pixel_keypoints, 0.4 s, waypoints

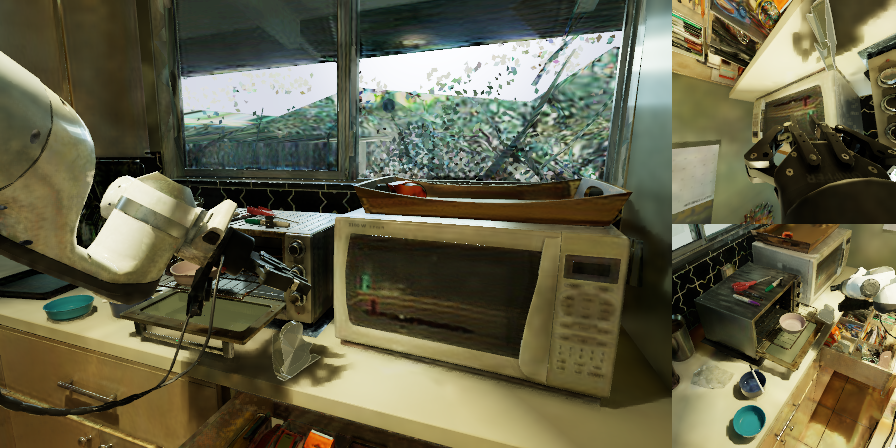R -63 114 699, 83 47 30, -26 -15 95, 30. Camera 437, -1 -98 -18

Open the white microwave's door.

R495549447558598448546583459
